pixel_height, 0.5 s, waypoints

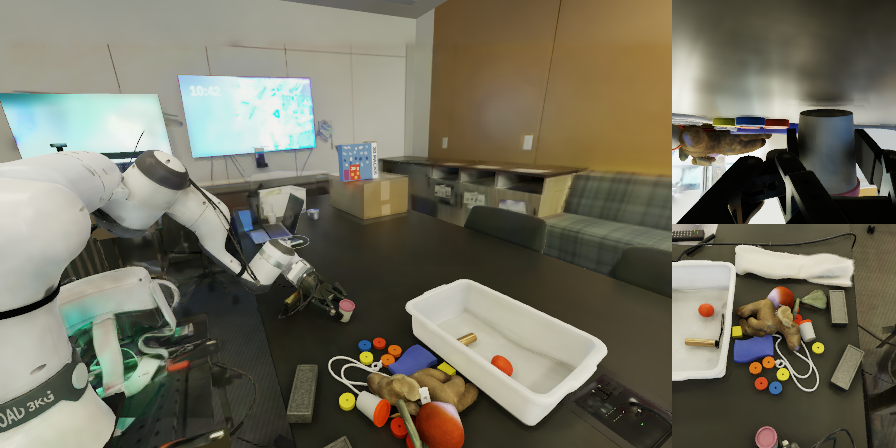R -1 523 733, 72 43 -54, 59 0 80, 41. Camera 553, -2 30 95, 100 5 0

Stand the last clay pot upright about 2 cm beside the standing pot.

R344312028500499500541
